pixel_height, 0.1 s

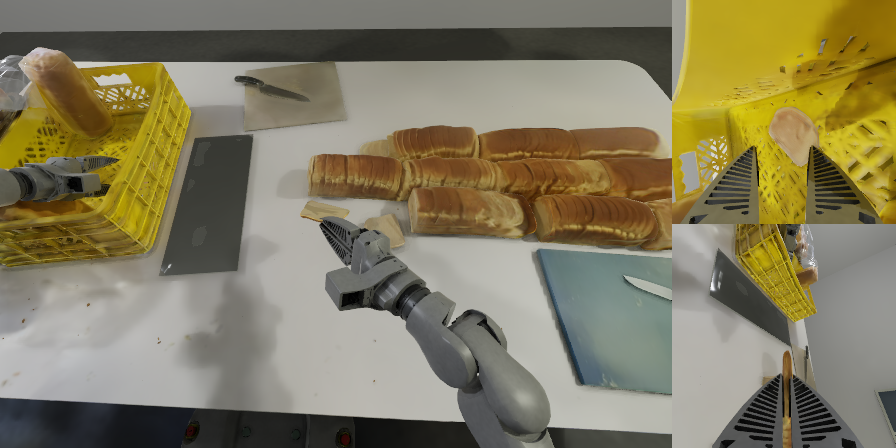R -34 521 315, -55 34 76, 9 -88 46, 7. L -642 625 553, 6 70 71, -7 72 -69, 67. Camera 715, -2 86 52, 100 3 0

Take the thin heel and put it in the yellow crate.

R327224194500500500498 L102168129500499500502
